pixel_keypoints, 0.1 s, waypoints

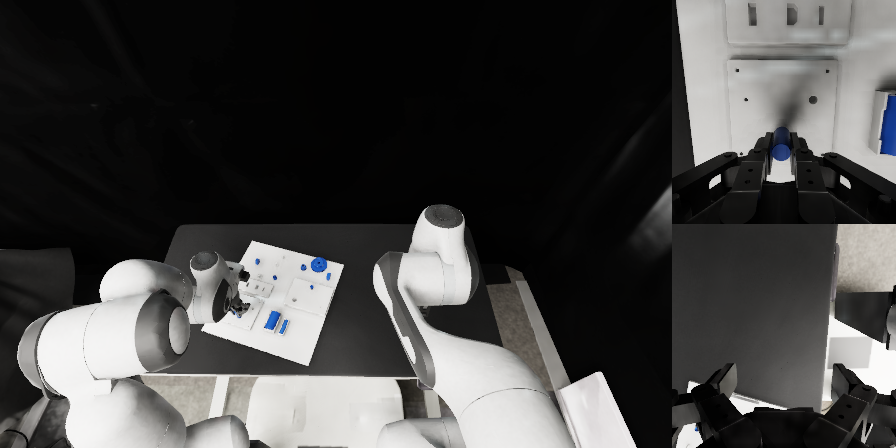R 202 185 890, 2 61 79, 0 79 -61, 85. L -330 289 1152, 2 60 80, 95 23 -20, 15. Camera 1132, -2 -62 -79

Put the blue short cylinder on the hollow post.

L391606505404632506399630503
